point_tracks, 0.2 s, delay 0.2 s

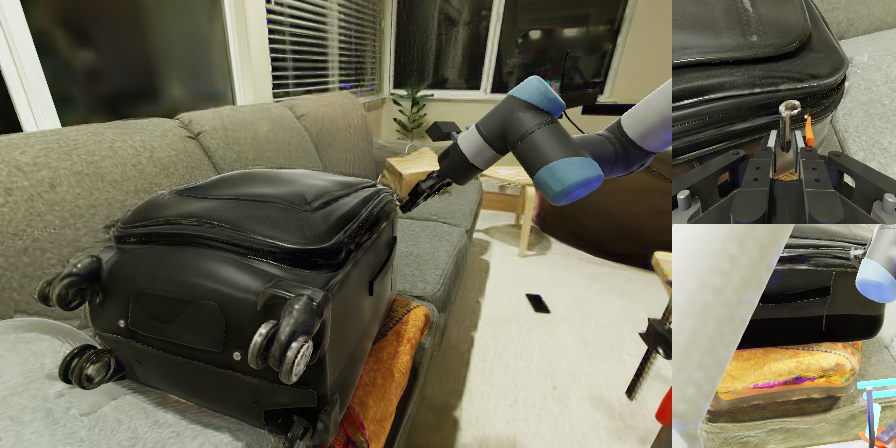R 154 -41 707, -57 54 62, 63 -21 75, 14. Camera 570, -3 -91 -40
0: (456.0, 166.8, 0.632)
1: (406.6, 205.6, 0.694)
2: (414.1, 202.8, 0.719)

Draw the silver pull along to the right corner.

0: (460.7, 163.6, 0.625)
1: (408.7, 203.7, 0.682)
2: (419.4, 199.8, 0.718)
